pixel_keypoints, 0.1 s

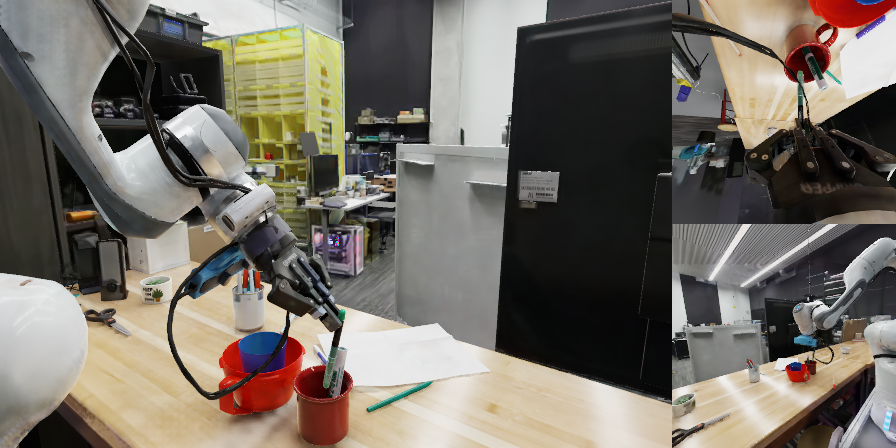R -5 131 569, 65 76 -5, 37 -25 89, 9. Camera 442, -1 -98 -21

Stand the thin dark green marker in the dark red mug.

R425613519486705526490692511
